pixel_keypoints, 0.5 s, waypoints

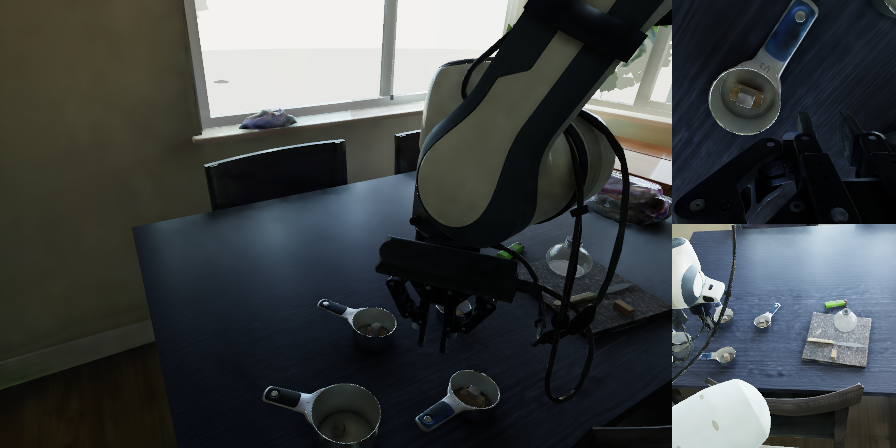R 129 152 554, -2 90 44, -92 -18 33, 23. Camera 483, 0 -89 -45

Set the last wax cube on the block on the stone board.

R512629378527751401494746384
